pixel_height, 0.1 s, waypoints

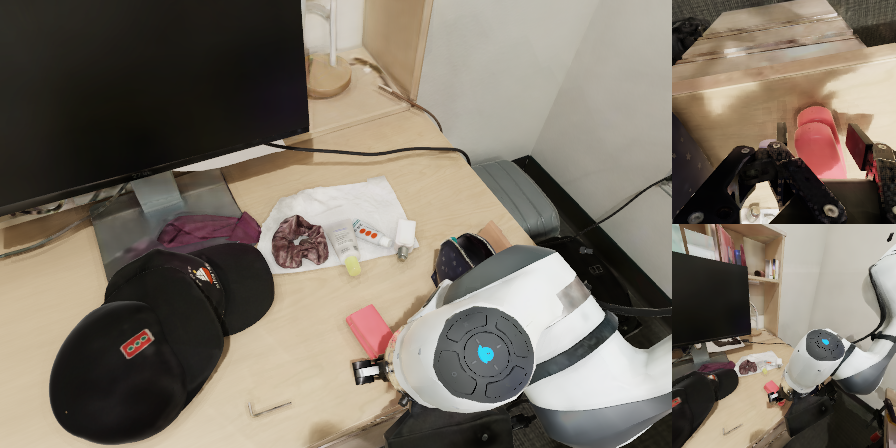R 84 653 248, -6 94 33, -98 0 -19, 55. Camera 686, 0 79 61, 100 0 0

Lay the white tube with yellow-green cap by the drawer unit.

R398360056500500500499
